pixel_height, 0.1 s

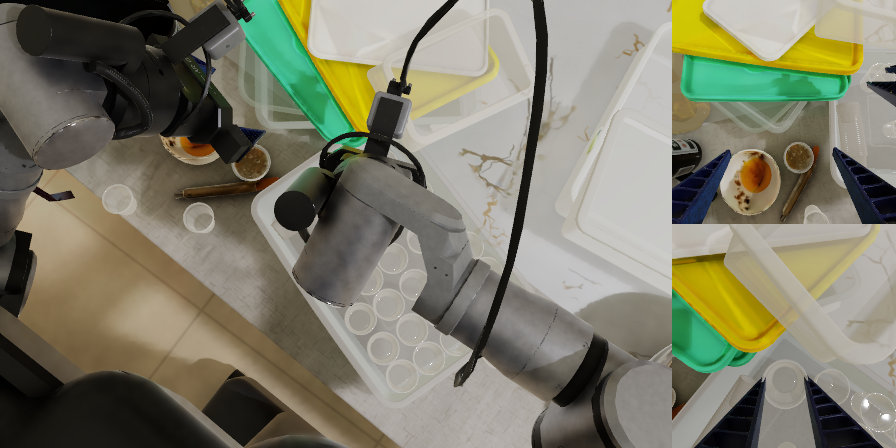R 61 733 249, 16 81 56, 96 0 -28, 40. L -125 655 306, 44 82 36, 62 2 -79, 103. Camera 821, 0 97 22, 100 0 0

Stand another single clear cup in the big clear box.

R381170070500500500497
